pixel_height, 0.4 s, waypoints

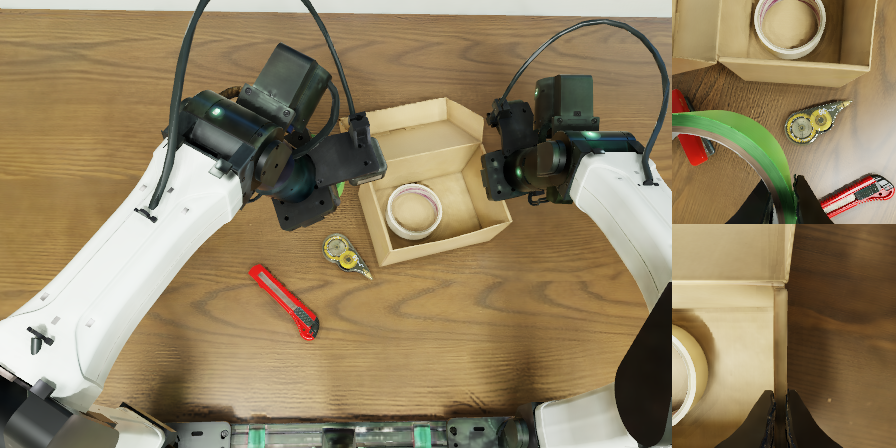R 263 688 320, -12 93 35, 97 3 25, 5. L 5 583 239, 39 91 15, 31 2 -95, 11. Camera 786, 3 94 33, 100 -3 0

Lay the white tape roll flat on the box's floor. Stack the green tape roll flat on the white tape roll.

R514186098499500496495 L385198211497521500489
